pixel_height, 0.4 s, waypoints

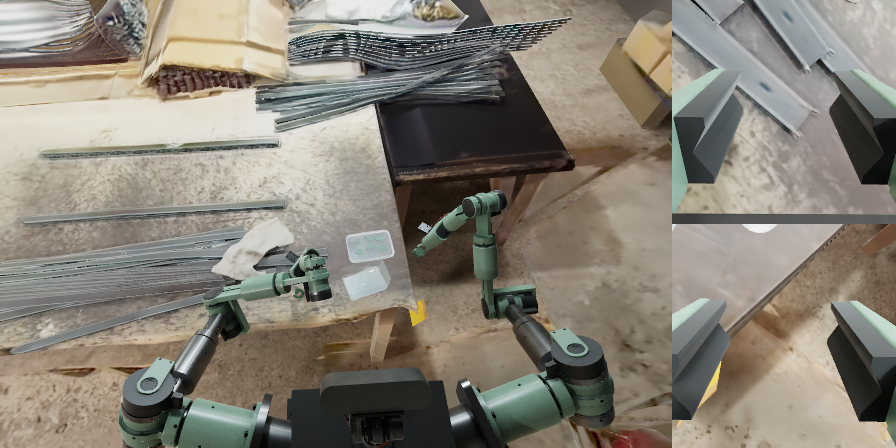R 259 1188 679, -23 95 19, 63 0 78, 48. L -156 1194 617, -24 87 43, 59 -22 78, 42. Camera 1321, -2 84 55, 100 2 0

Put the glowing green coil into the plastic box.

R421247132500500500501 L297278117458483469502
